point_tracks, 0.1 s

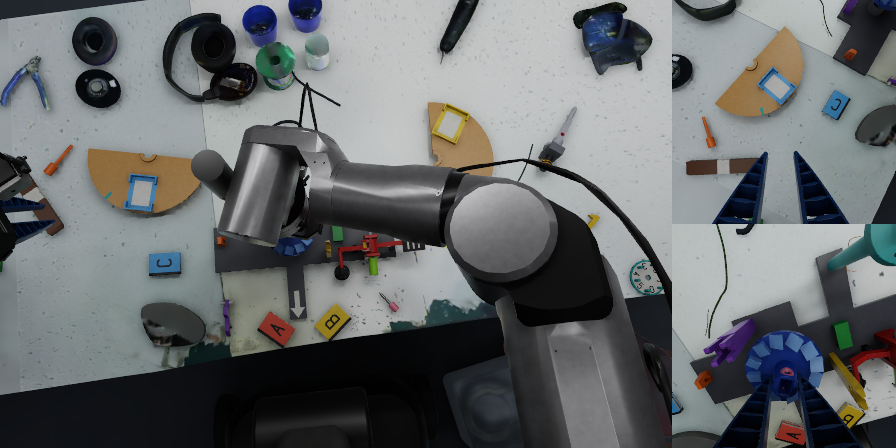R -80 10 780, 0 17 99, 98 19 -3, 24. L -438 -12 693, 33 -9 94, 59 79 -13, 25. Camera 859, 0 -17 -99
0: (279.7, 216.5, 0.662)
1: (275.1, 227.2, 0.781)
2: (300.8, 232.3, 0.779)
10: (-48.9, 222.8, 0.580)
11: (48.2, 228.0, 0.690)
12: (32.6, 203.8, 0.696)

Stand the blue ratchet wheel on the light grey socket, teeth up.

0: (280.2, 218.2, 0.667)
1: (278.8, 229.4, 0.786)
2: (297.7, 233.2, 0.785)
10: (-48.9, 222.8, 0.580)
11: (48.1, 227.9, 0.690)
12: (32.7, 203.9, 0.696)
